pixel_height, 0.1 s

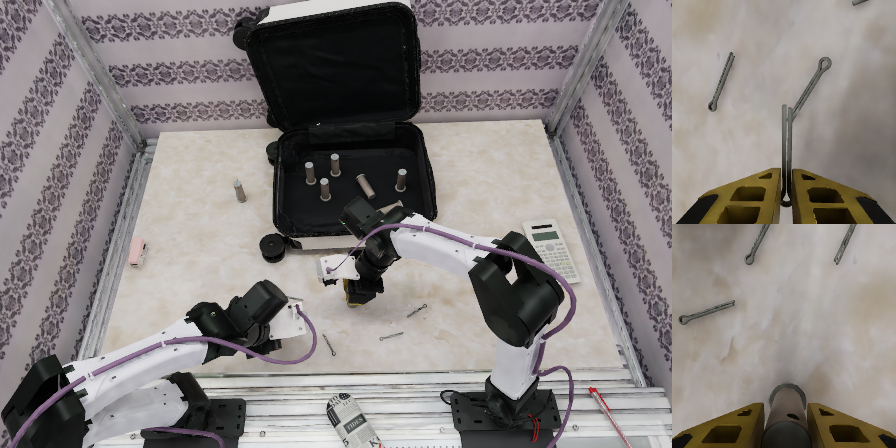R -9 902 403, -41 90 -15, -18 8 98, 20. L -170 919 336, 19 91 38, 22 34 -92, 3. Camera 977, -4 84 54, 100 4 0

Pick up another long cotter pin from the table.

R344292067506491511480 L281311091529513501497
